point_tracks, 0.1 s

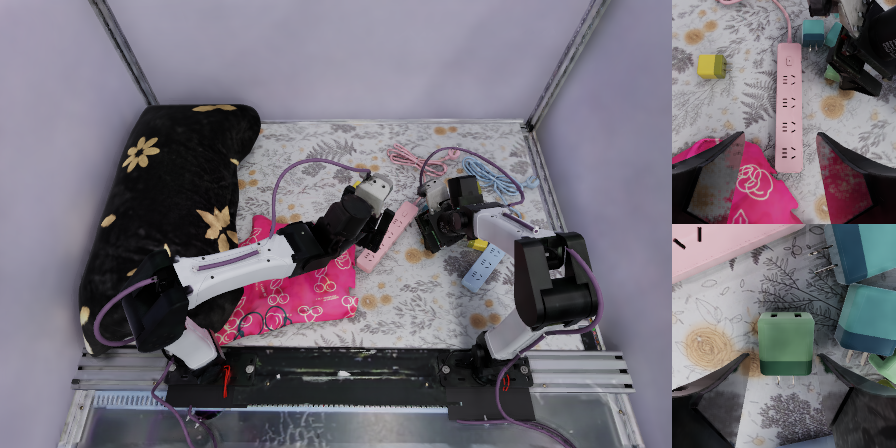R 259 39 1048, -25 9 96, 85 -46 26, 58. L 79 -7 893, 54 -38 75, 80 52 -31, 62. Camera 952, -2 -51 -86
0: (461.5, 236.3, 0.933)
1: (424.1, 246.3, 1.038)
2: (447.8, 232.2, 1.059)
10: (343.0, 243.3, 0.803)
11: (387.3, 230.6, 0.880)
12: (356.6, 211.2, 0.906)

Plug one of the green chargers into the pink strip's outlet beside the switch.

0: (460.8, 237.1, 0.943)
1: (423.9, 247.1, 1.048)
2: (447.6, 233.3, 1.069)
10: (343.0, 243.2, 0.803)
11: (387.3, 230.6, 0.880)
12: (356.6, 211.2, 0.906)
